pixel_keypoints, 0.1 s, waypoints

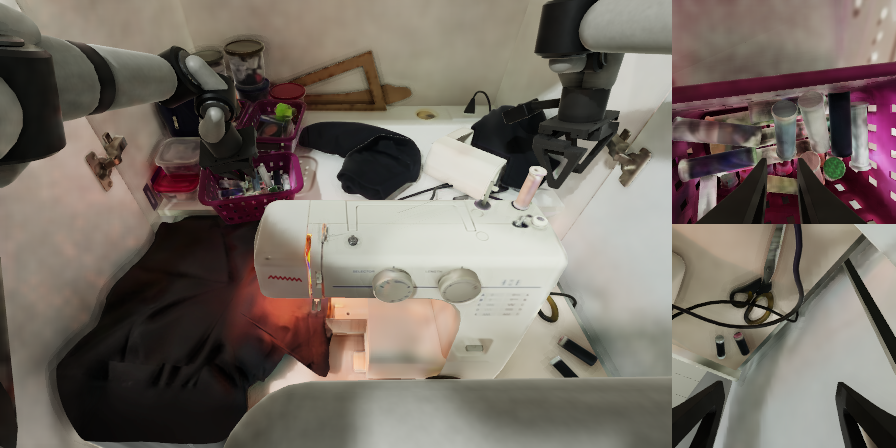R 372 -81 536, 15 85 51, 81 -40 43, 70. L -176 -98 662, 16 44 89, 97 -21 -8, 19. Base. Camera 558, -1 -69 -72

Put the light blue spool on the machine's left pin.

R746310500713441499743411502 L384364501420421501405427501 B500500500
